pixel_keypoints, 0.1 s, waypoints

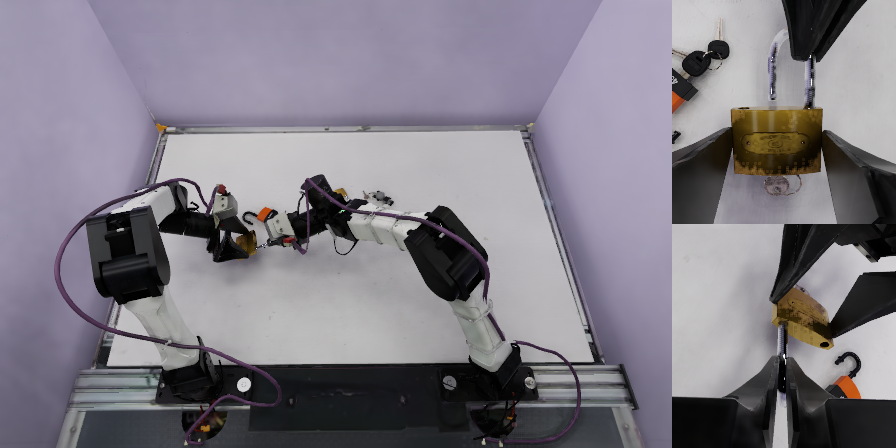R -154 43 974, -89 39 23, -39 -92 6, 8. L -222 43 997, 89 16 44, 17 76 -62, 67. Camera 953, -2 -51 -86

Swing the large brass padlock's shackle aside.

R480498500437533497435522504 L359517499410538513409516487
